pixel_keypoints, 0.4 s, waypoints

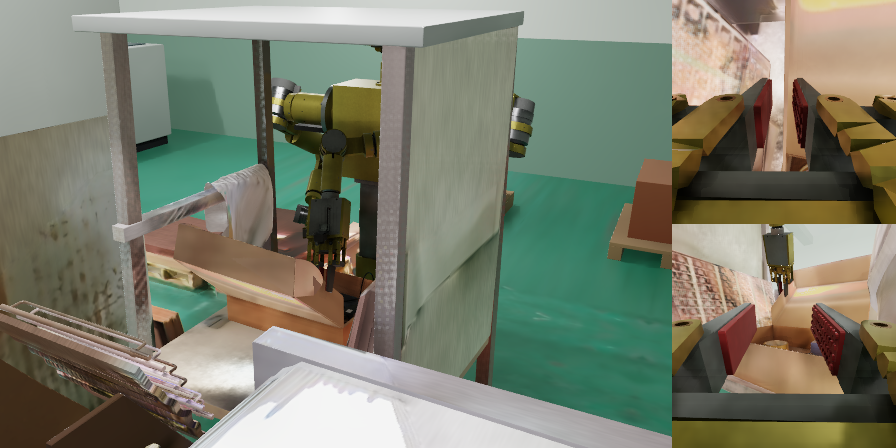R -46 35 2012, 2 14 -99, -100 1 -2, 43. L -26 139 1510, -6 97 -24, -91 4 42, 16. Camera 863, 0 -94 -34

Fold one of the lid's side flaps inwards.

R485508500496517500472517500 L492515501485591499493591503
